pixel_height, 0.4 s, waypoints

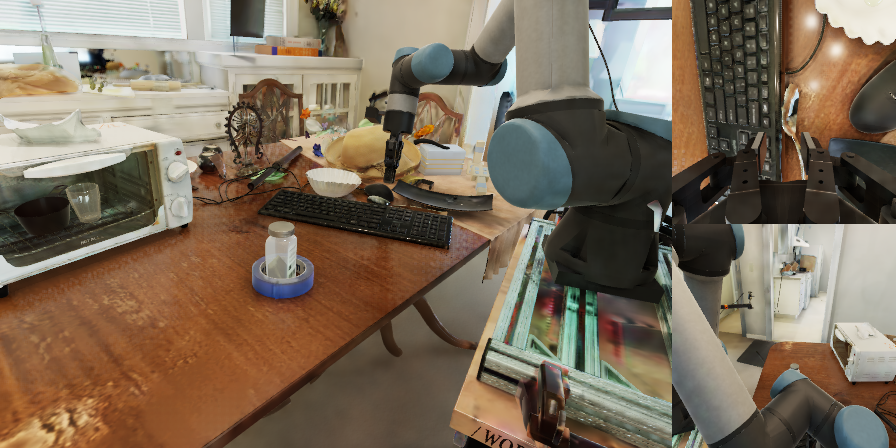R 152 295 946, -10 95 -29, 29 31 91, 32. Camera 388, 2 42 91, 100 -6 0

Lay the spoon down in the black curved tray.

R379192052499507499500
